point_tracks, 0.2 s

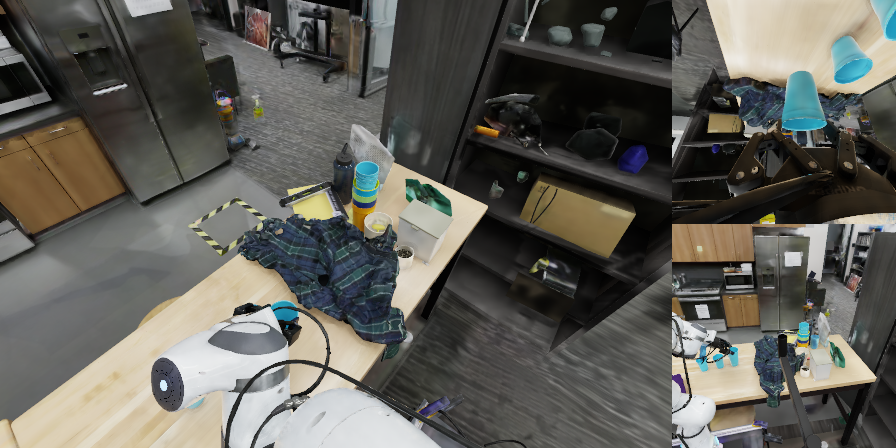R -126 213 729, 29 2 96, -91 -32 27, 74. Camera 904, 1 -68 -73
0: (254.7, 330.9, 0.614)
1: (299.6, 323.0, 0.716)
2: (265.3, 306.9, 0.742)

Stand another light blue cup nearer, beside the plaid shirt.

0: (256.2, 345.9, 0.636)
1: (296.9, 335.1, 0.741)
2: (268.4, 321.7, 0.763)
